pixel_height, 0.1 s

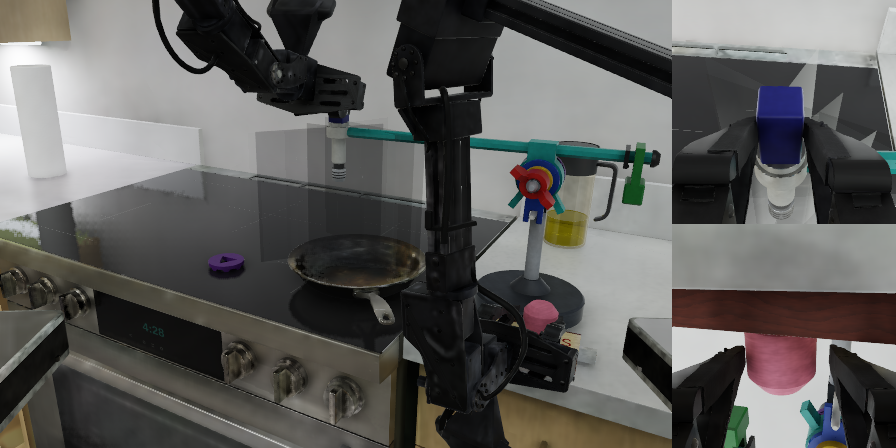R 242 347 647, 61 11 78, -79 0 61, 48. L 2 124 875, 42 27 87, 90 0 -44, 24. Camera 397, 0 33 94, 100 0 0

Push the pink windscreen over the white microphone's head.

R538320049499501500479 L337107273500500500488
